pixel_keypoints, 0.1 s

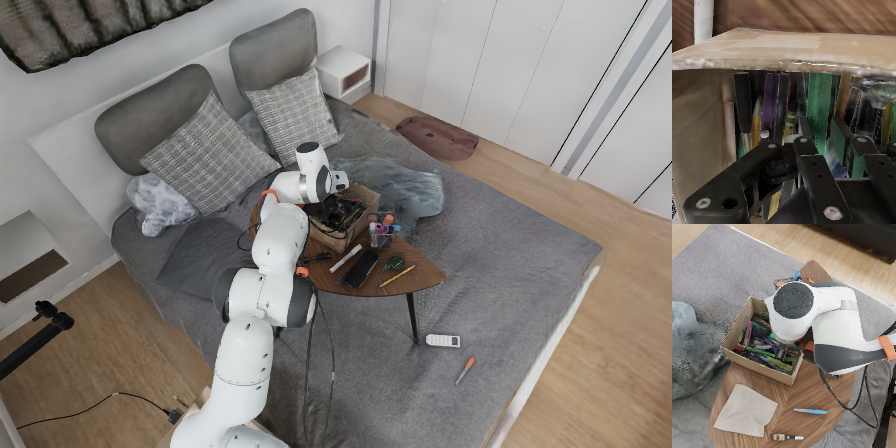R -8 -3 1360, 22 64 74, -82 -29 49, 21. Camera 1094, 0 -64 -77

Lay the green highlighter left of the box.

R490466505500502509495499501
